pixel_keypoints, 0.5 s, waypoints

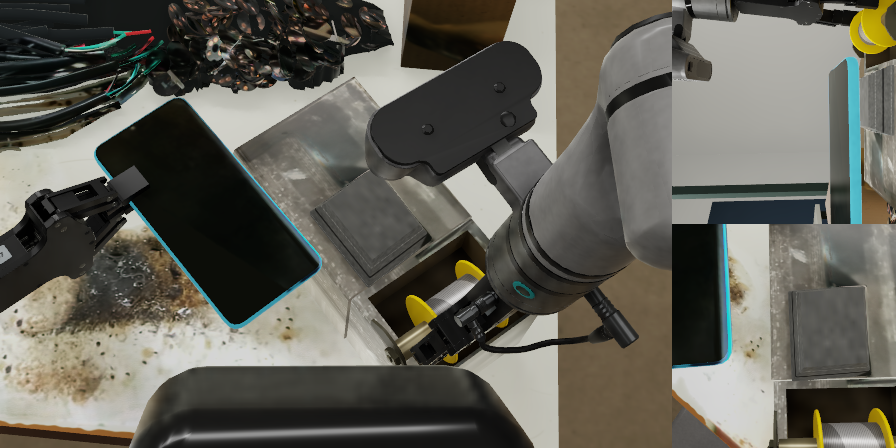R 93 65 668, -12 32 94, 82 -51 27, 64. L -136 -22 654, 78 -56 29, -4 41 91, 7. Camera 768, 4 -42 -91

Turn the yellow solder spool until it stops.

R700593500595699502686605501 L141606500298460495293440505
